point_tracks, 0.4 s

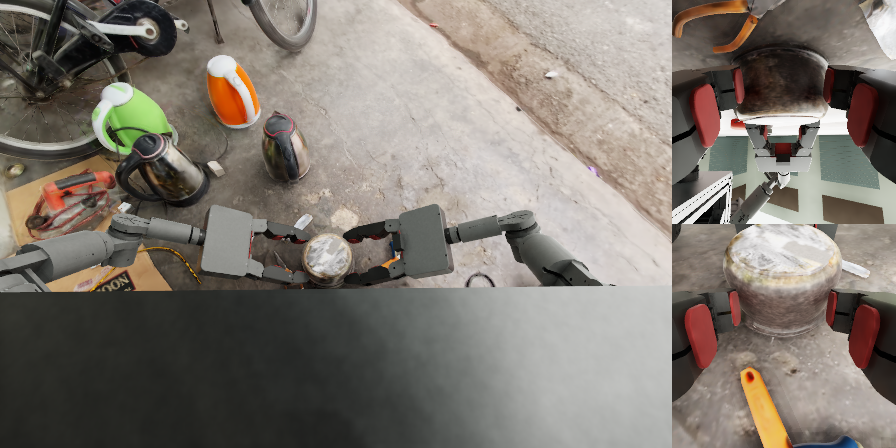R 44 103 949, -82 24 52, -1 -91 41, 106. L -99 101 951, 81 23 54, 2 -93 37, 106. Base. Camera 955, 0 -41 -91
0: (387.3, 250.5, 0.886)
1: (351.4, 279.5, 0.923)
2: (350.2, 238.9, 0.975)
10: (265.0, 250.5, 0.887)
11: (303.8, 237.8, 0.974)
12: (301.5, 278.9, 0.928)
base: (0.000, 0.000, 0.000)

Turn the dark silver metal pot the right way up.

0: (385.5, 250.0, 0.888)
1: (349.8, 278.9, 0.924)
2: (348.8, 238.4, 0.977)
10: (266.7, 250.7, 0.888)
11: (305.2, 238.0, 0.976)
12: (303.0, 279.0, 0.930)
